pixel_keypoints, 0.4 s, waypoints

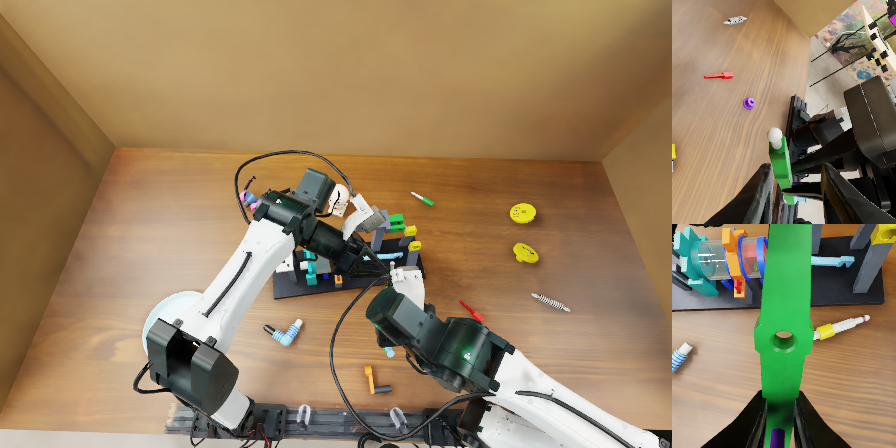R 107 168 670, -15 -5 99, 99 -4 15, 16. L 79 82 645, 86 45 23, 11 28 -95, 28. Camera 895, 0 -49 -87

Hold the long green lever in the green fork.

R578662501549630502560628499 L496536515553586519547574510
